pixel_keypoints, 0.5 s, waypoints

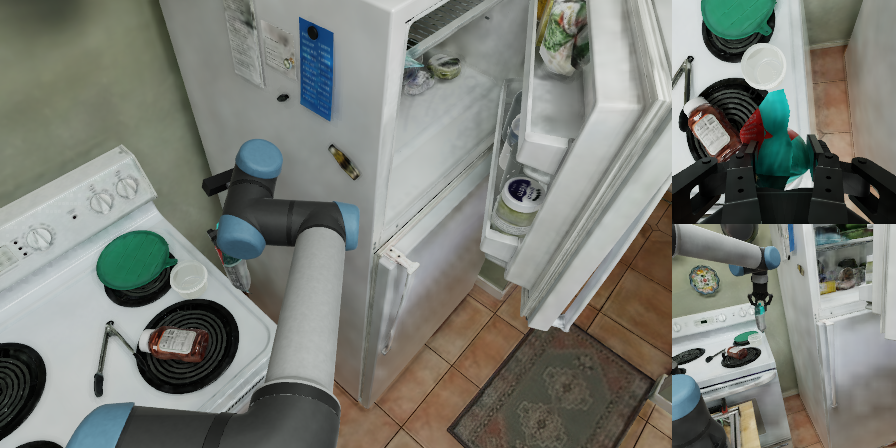R -222 38 990, -34 51 79, 73 -39 56, 36. Camera 1065, 1 -63 -78

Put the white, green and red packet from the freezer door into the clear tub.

R340455583334503585341498564
